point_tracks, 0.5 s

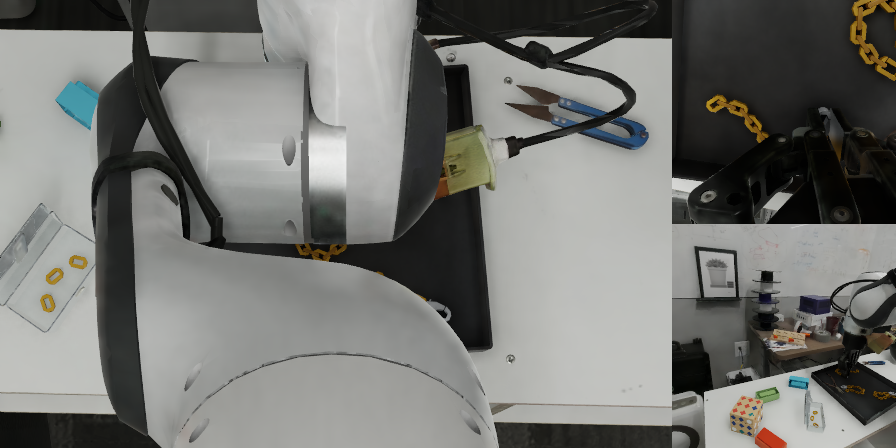R 0 -61 877, 0 23 97, -96 27 -6, 13. Camera 858, -2 -22 -98
0: (335.9, 92.2, 0.760)
1: (356.3, 140.1, 0.878)
2: (316.1, 151.2, 0.876)

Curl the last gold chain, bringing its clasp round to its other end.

0: (360.3, 127.0, 0.749)
1: (368.9, 166.0, 0.868)
2: (349.7, 183.3, 0.865)
